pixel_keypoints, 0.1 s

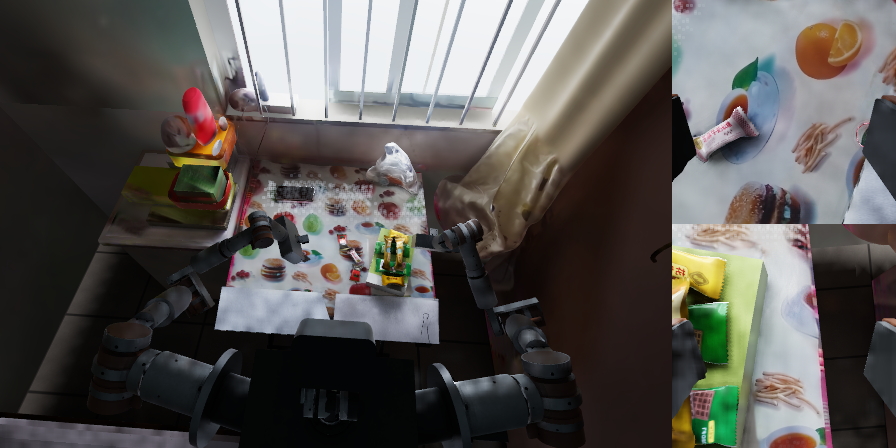R 337 78 1271, 5 12 99, 99 13 -6, 72. L -119 93 1257, 39 38 84, 28 82 -50, 72. Camera 1249, 1 -53 -85

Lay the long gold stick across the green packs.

done
